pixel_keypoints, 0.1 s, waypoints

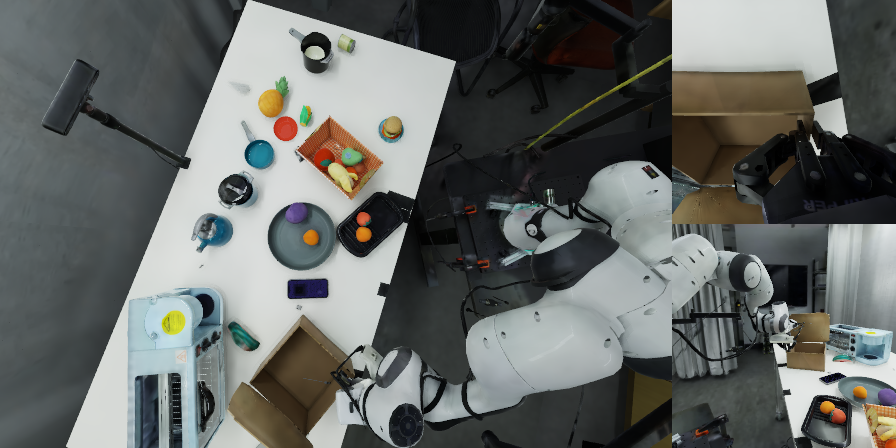R 33 503 732, -29 38 88, 74 67 -5, 17. Camera 886, 0 -10 -99

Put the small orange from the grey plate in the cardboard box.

R527751493506728495519746494
